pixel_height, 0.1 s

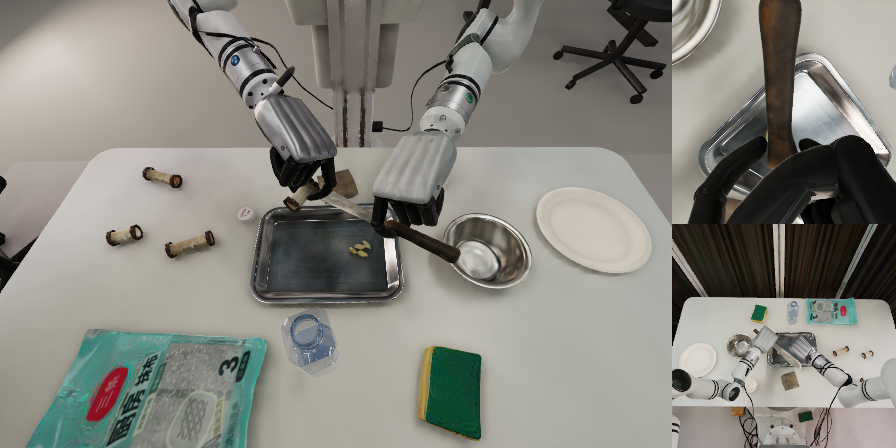R -65 347 277, 10 99 -3, 80 -9 -59, 19, tips -32 95 115, -51 112 136, -39 71 78, -49 76 61, -64 78 50. L 78 368 221, -24 96 -14, -65 -27 -72, 23, tips 20 95 120, 42 117 141, 33 73 79, 47 77 69, 61 81 58. Camera 469, -4 84 54, 100 4 0

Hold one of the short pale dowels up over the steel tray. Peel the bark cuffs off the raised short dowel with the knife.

R310200116504509498481i500501500 L377242090497507499477t500500500
